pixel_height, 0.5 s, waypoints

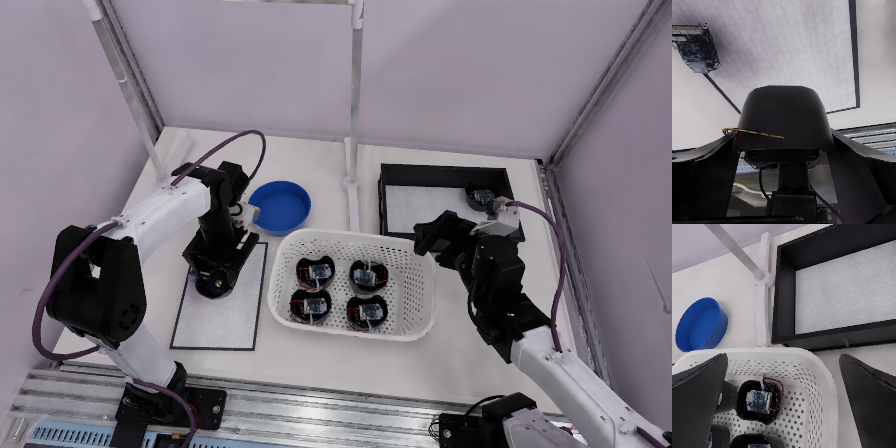R 222 664 436, -12 24 96, 91 42 0, 86. L -222 768 391, -4 100 -5, 94 2 -35, 67. Camera 874, 2 83 56, 100 -3 0

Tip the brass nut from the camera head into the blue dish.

L245213166572499473488
